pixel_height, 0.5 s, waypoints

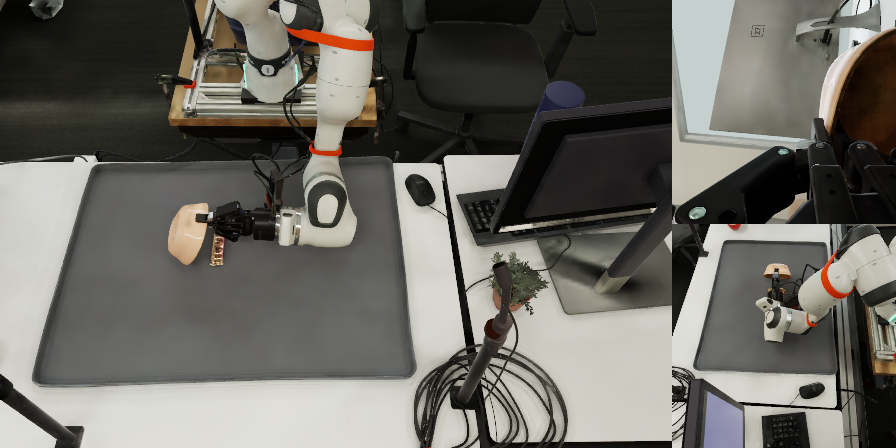R -301 1044 765, -98 -17 -3, -17 99 1, 4. Camera 1160, 0 81 58, 100 0 0

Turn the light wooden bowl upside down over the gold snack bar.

R202220118500500500496
